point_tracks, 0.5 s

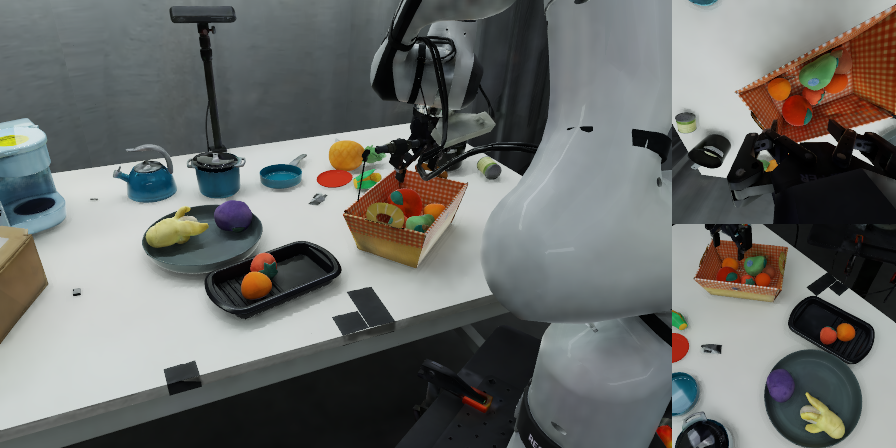R 172 -106 1112, -10 73 68, -82 32 -47, 88. Camera 602, 0 -86 -50
0: (427.9, 127.8, 1.031)
1: (433.8, 168.4, 1.137)
2: (396.2, 182.0, 1.087)

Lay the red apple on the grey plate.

0: (425.5, 132.0, 1.040)
1: (431.3, 172.8, 1.145)
2: (392.2, 184.0, 1.098)
